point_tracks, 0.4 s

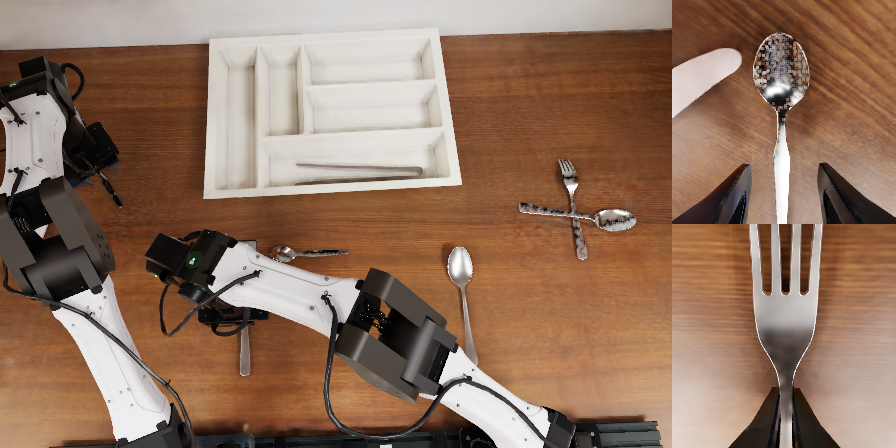R -147 142 892, 2 38 93, 100 -6 0, 8. L -413 -88 972, -4 33 94, 81 -54 22, 39. Camera 898, 0 -37 -93
0: (229.0, 292.9, 0.781)
1: (235.6, 313.1, 0.892)
2: (252.8, 312.0, 0.892)
10: (71.8, 141.7, 0.859)
11: (115.0, 165.1, 0.979)
12: (84.4, 182.6, 0.966)

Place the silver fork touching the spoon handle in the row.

0: (229.1, 292.9, 0.781)
1: (238.0, 312.9, 0.892)
2: (250.5, 312.2, 0.892)
10: (73.2, 146.1, 0.868)
11: (115.7, 167.9, 0.988)
12: (85.2, 185.1, 0.976)
